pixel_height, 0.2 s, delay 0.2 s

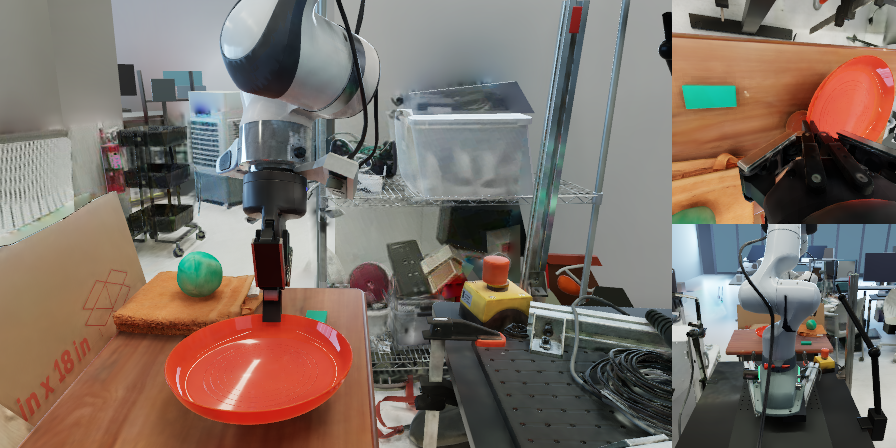R -74 270 562, 0 92 -40, -2 -40 -92, 3. Camera 348, 0 28 96, 100 0 0

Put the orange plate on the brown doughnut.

R264303068499506500497
